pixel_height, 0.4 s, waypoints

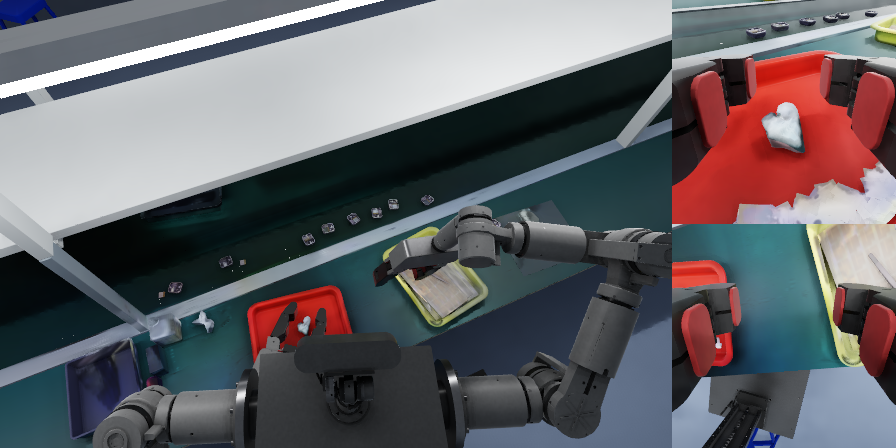R 164 1100 509, -21 96 16, 96 17 22, 106. L -115 1245 454, 23 31 92, 97 3 -25, 81. Camera 1293, -2 85 53, 100 2 0

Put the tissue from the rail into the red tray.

R398276194 L300302096512494499525
